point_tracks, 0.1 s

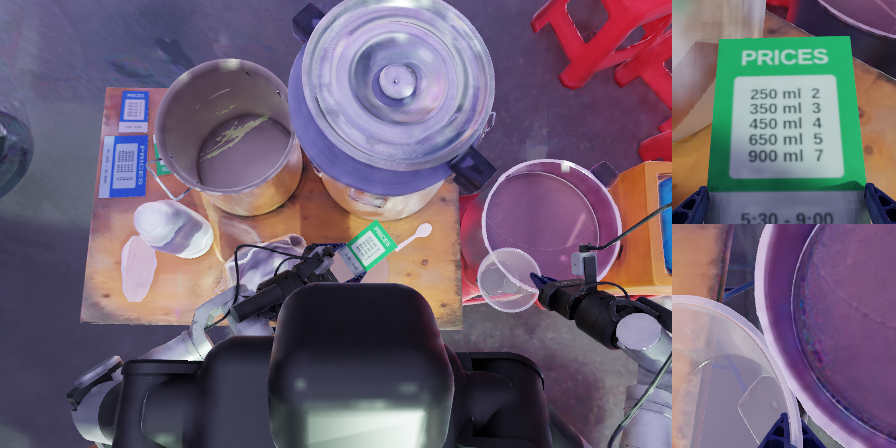R 440 114 1036, -33 -39 86, 94 -6 33, 3. L 38 80 1052, 78 -37 50, 57 76 -32, 79. Camera 1151, 0 -18 -98
0: (576.2, 304.4, 0.932)
1: (530.2, 275.9, 1.032)
2: (538.4, 274.9, 1.039)
10: (309.6, 282.7, 0.992)
11: (365.7, 277.0, 1.036)
12: (340.2, 242.5, 1.068)

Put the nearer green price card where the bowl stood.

0: (576.2, 304.4, 0.932)
1: (530.7, 275.8, 1.032)
2: (537.9, 274.9, 1.039)
10: (342.1, 280.5, 1.011)
11: (391.5, 283.1, 1.068)
12: (373.9, 249.4, 1.093)
